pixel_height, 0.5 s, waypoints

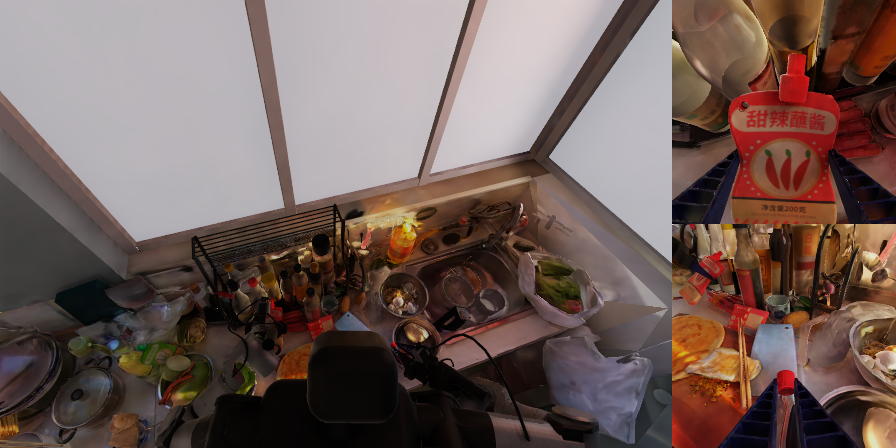R 214 1096 316, -68 34 64, 69 0 73, 17. L -248 1135 415, -9 75 65, 100 7 5, 81. Camera 1248, 0 79 62, 100 -1 0

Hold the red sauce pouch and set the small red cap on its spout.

R395346151500500500483 L270318140531528501479
